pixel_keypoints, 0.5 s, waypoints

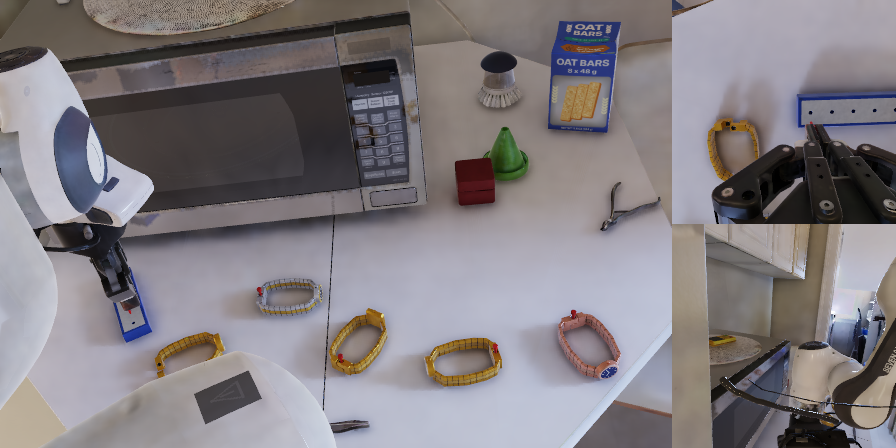R -260 94 909, 13 72 68, -40 -59 71, 5. Camera 691, -15 -73 -66

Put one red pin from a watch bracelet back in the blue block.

R260511507296621506294605503
